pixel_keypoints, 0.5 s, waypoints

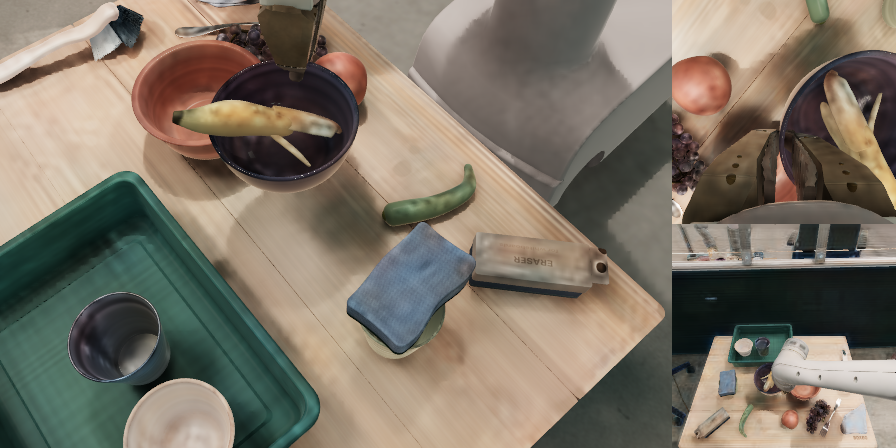R -40 -159 590, -3 63 78, -16 76 -63, 8. Camera 597, 0 -46 -89

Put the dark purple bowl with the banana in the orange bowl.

R364080578382159561376173571
